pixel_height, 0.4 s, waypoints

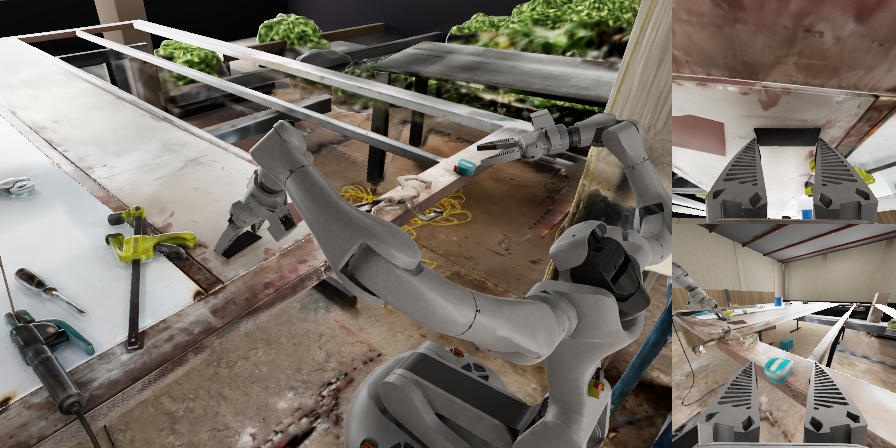R 456 580 1278, -94 30 14, 15 0 99, 98. L -241 622 884, -45 82 35, -61 0 -79, 102. Camera 641, 0 55 84, 100 0 0

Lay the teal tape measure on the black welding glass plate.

R475161041499494500502 L241234028500501500496
